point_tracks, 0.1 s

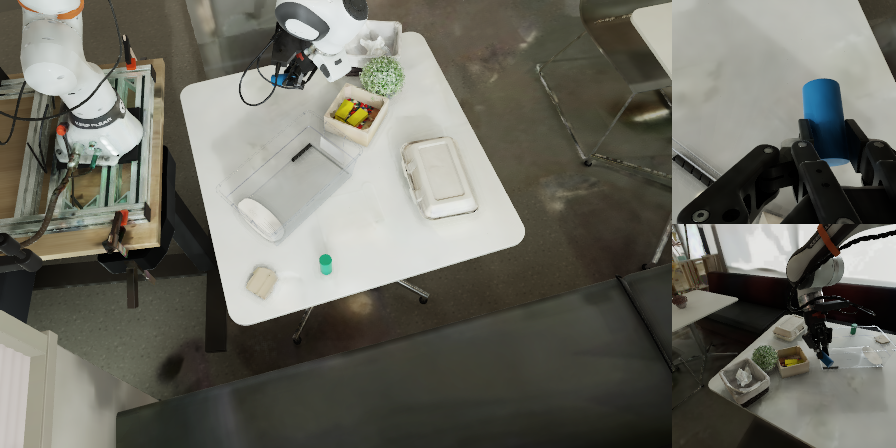R -121 -370 1339, -47 19 86, 10 -96 27, 29. Camera 1200, -2 -45 -89
0: (308.2, 55.5, 1.236)
1: (286.9, 86.2, 1.333)
2: (289.4, 69.0, 1.346)

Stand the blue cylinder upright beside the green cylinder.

0: (293.2, 72.1, 1.171)
1: (281.8, 100.0, 1.280)
2: (281.9, 92.4, 1.285)
